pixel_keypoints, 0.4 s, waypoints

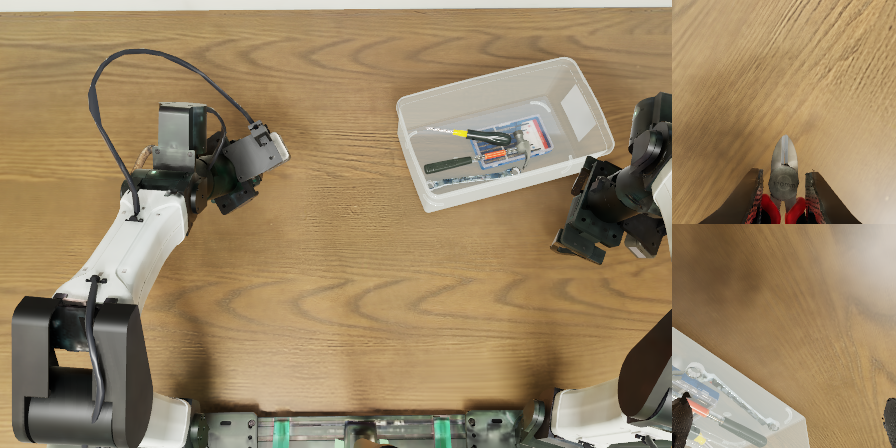R 337 -6 826, -18 25 95, -43 85 -30, 93. L -124 -89 871, 40 -22 89, 48 88 1, 21. Camera 904, 0 -33 -95

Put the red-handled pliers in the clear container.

R785458500743444501718547499 L484353457532344451524327453
